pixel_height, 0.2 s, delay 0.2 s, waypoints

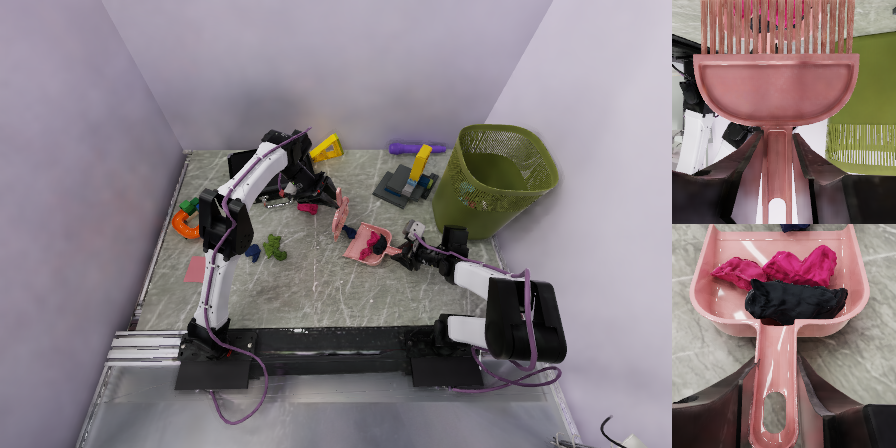R 203 807 384, -78 43 45, 49 -4 87, 26. L 13 679 483, 62 75 -23, 36 -2 93, 22. Camera 858, 2 86 52, 100 -2 0

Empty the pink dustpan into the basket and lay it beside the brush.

R395253052499500500474 L335203176500500501478
